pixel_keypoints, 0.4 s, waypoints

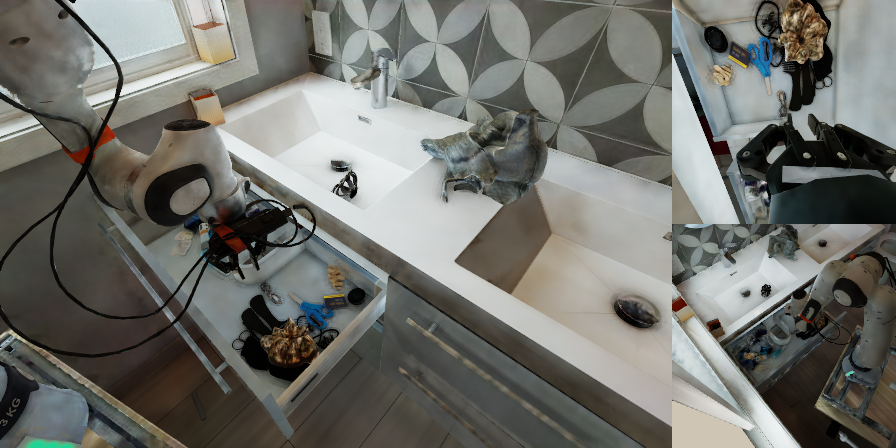R -197 101 736, 11 75 65, -77 48 -42, 30. Camera 447, -5 -71 -70

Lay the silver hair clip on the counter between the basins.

R426556625444594616429608623
